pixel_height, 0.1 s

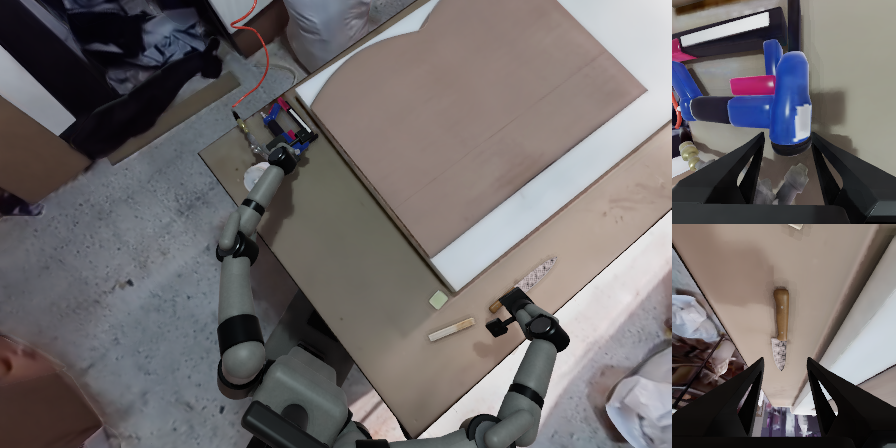R 542 1011 -51, 29 94 17, -62 5 79, 51. L -176 1095 459, 1 94 33, 60 25 -76, 56. Camera 1128, 0 98 18, 100 0 0

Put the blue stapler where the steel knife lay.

R515302117500500500501 L287155030500500500458
